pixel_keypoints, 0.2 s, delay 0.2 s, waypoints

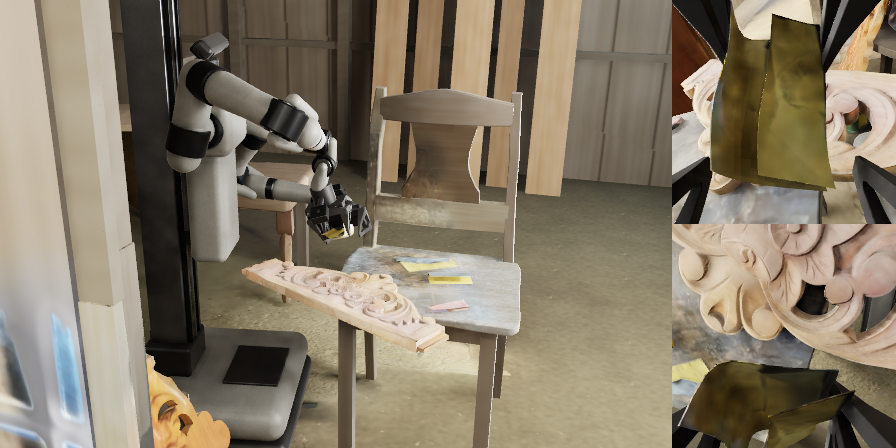R 0 28 1947, 30 91 30, -94 23 24, 64. L 19 34 2028, -8 58 -81, -95 21 25, 89. Camera 827, 0 -94 -34

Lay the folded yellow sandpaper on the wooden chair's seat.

R486452499515510500487520499 L509481495487525495525512495
